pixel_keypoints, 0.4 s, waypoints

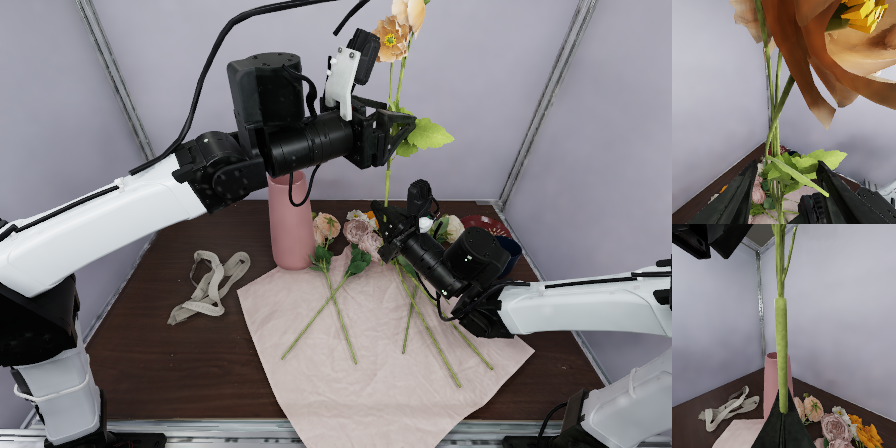R 74 -31 571, -63 -69 36, 75 -42 50, 0. L 80 -150 442, 84 -37 40, 54 54 -65, 58. Camera 667, 1 -77 -64

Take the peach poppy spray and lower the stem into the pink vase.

R590542492539472492545467487 L493377532580360544546337534
